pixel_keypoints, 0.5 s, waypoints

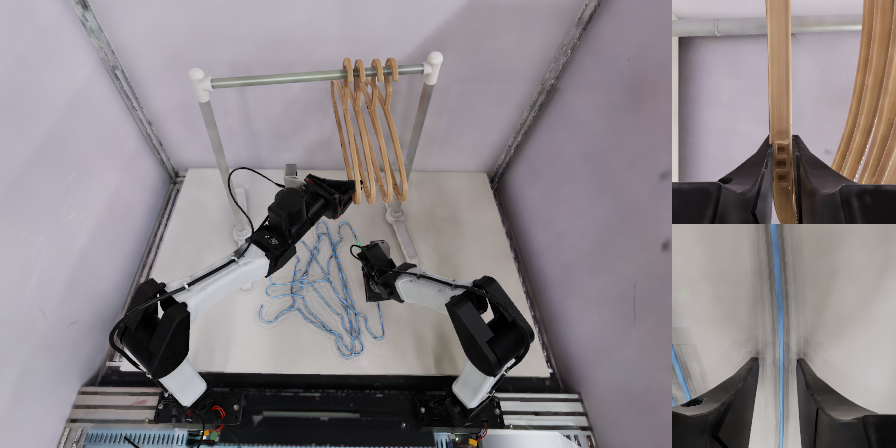R 113 198 1010, -8 13 99, 99 -11 9, 28. L 43 -87 802, 60 -66 45, 3 -55 -84, 12. Camera 958, 1 -57 -82

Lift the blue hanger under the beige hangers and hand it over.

R548608503530607501549602502 L484497493518440498516448485
